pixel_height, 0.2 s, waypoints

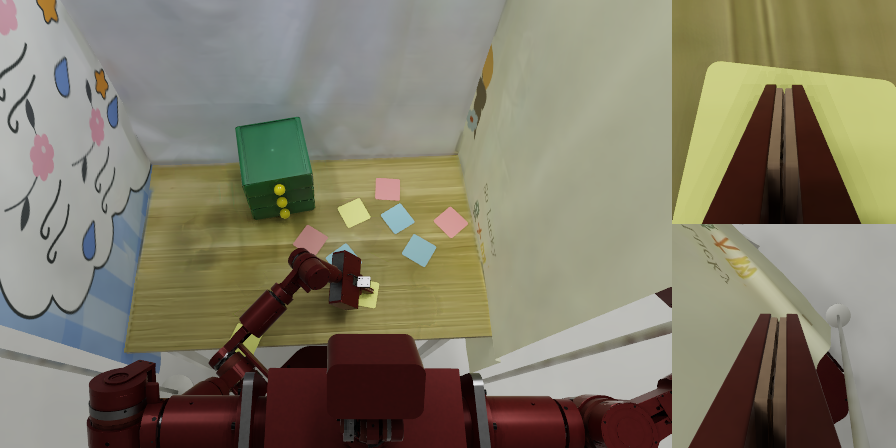R 537 823 264, -1 96 29, 73 21 -66, 0. L 108 1294 352, 63 77 -6, -8 -1 -100, 0. Camera 1313, 1 92 40, 100 -1 0

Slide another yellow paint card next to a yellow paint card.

R621271490500500500500 L355299018494503499500
